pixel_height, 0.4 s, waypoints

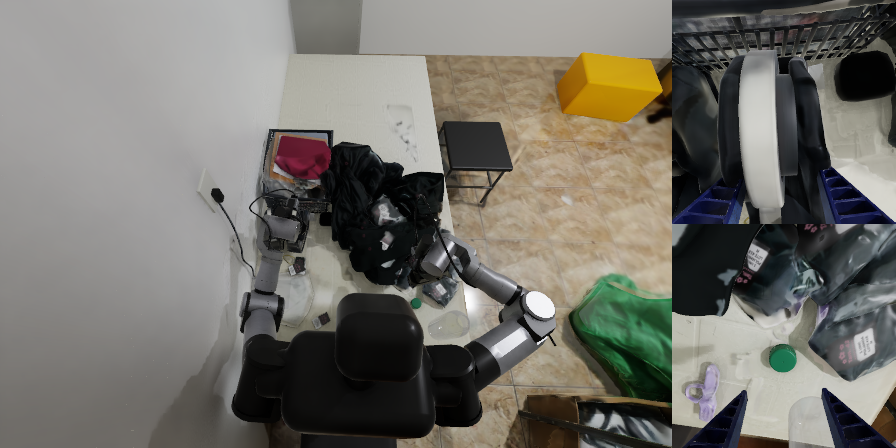R 314 1107 295, 0 100 0, 97 0 23, 60. L -170 1126 549, 8 87 49, 99 0 -15, 53. Camera 1252, 0 90 44, 100 0 0

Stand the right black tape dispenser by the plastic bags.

R421284145500500500501 L318252122500494500459
